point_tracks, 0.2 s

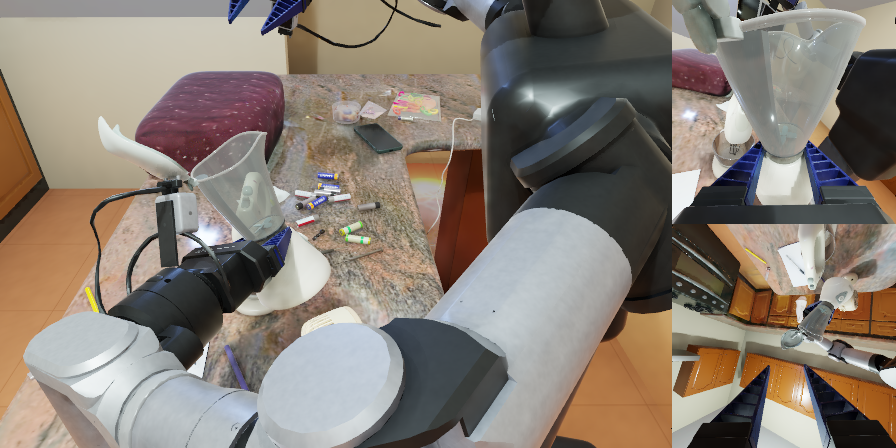R -124 -285 688, -39 86 -34, 92 37 -13, 50. L -87 13 630, 40 -48 78, 85 -12 -52, 54. Camera 588, 0 -81 -59
0: (284.6, -33.6, 0.729)
1: (226.8, 16.0, 0.693)
2: (270.8, 31.3, 0.684)
10: (213.9, 288.3, 0.537)
11: (291.8, 231.0, 0.611)
12: (247.8, 237.2, 0.649)

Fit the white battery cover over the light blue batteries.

0: (284.6, -33.6, 0.728)
1: (226.9, 16.0, 0.693)
2: (270.9, 31.4, 0.684)
10: (216.6, 294.7, 0.550)
11: (282.4, 244.2, 0.637)
12: (261.8, 242.5, 0.651)
